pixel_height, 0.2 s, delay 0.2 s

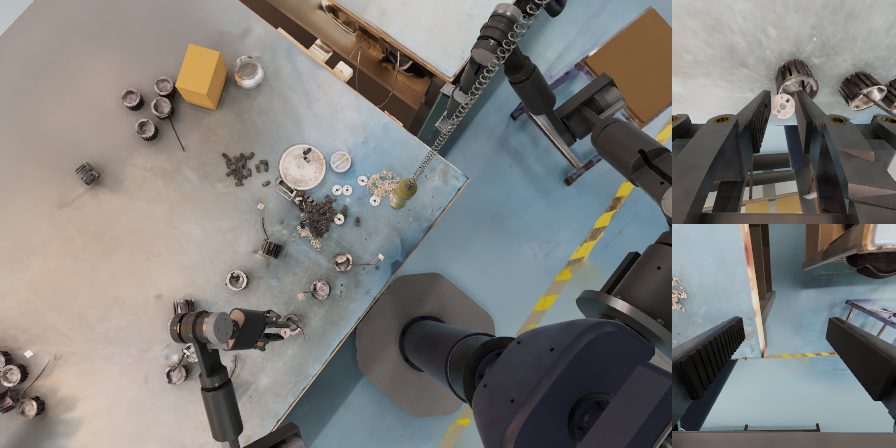R 303 1261 433, 5 100 -3, 66 -1 75, 74. L -116 1308 -77, 45 89 -7, 44 -16 88, 24. Camera 1376, 1 99 14, 100 -1 0

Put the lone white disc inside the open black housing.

R454118115 L283324066479461489499
